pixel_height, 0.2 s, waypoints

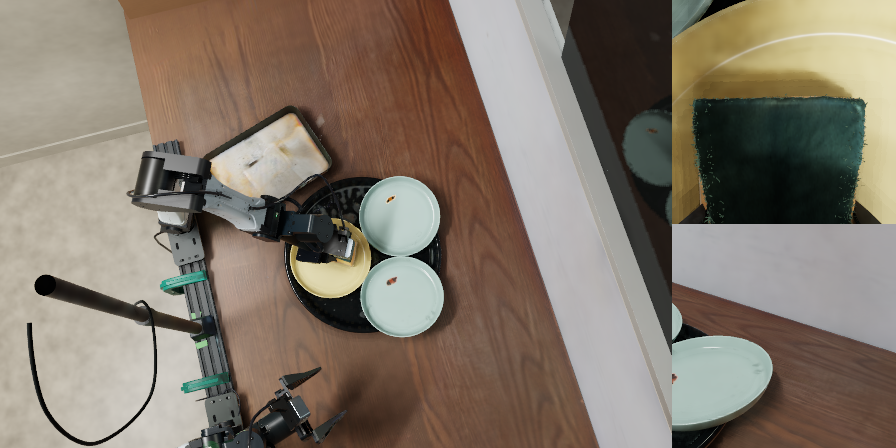R -15 1263 -63, 85 4 53, 52 -19 -83, 91. L -4 1437 246, 58 80 -13, -23 0 -97, 43. Camera 1458, 0 98 21, 100 0 0

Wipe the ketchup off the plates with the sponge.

R329392195 L338248015501498503457
